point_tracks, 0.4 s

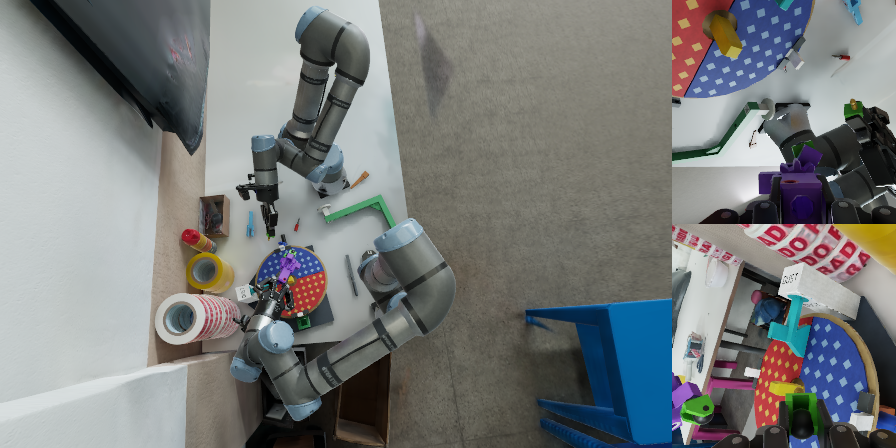R -225 27 1238, 3 95 30, -42 -27 87, 22. L -169 169 1120, 18 -63 76, -77 -57 -28, 27. Camera 1429, 0 -26 -96
0: (267.7, 198.0, 1.202)
1: (272.3, 233.7, 1.220)
2: (269.1, 230.2, 1.256)
10: (269.5, 309.0, 1.029)
11: (275.6, 274.1, 1.114)
12: (288.0, 282.0, 1.127)

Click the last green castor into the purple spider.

0: (270.0, 194.6, 1.191)
1: (275.9, 230.4, 1.201)
2: (274.5, 229.6, 1.219)
10: (270.0, 308.8, 1.042)
11: (276.9, 273.3, 1.119)
12: (282.6, 275.8, 1.125)
